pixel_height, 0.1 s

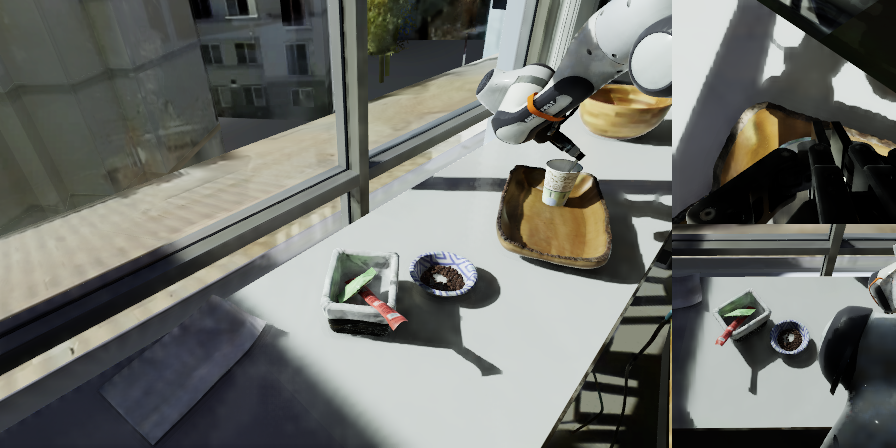R 624 474 976, 81 59 -3, 0 -5 -100, 9. Camera 641, -3 56 83, 100 5 0

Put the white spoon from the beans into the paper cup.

R574154165505498498491
